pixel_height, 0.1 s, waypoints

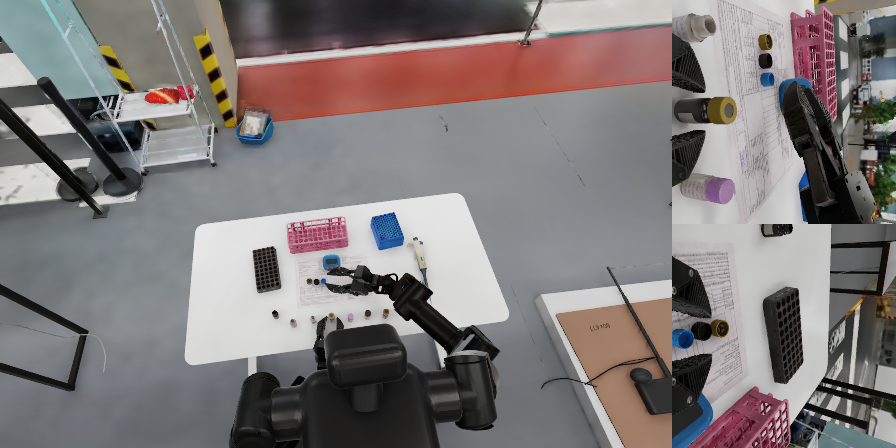R -65 1298 586, -87 39 29, 25 -15 96, 33. L -53 1349 448, 10 31 94, 99 0 -11, 34. Camera 1366, -2 84 54, 100 3 0

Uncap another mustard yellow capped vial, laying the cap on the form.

R332282087508496499501 L332318016500499500498
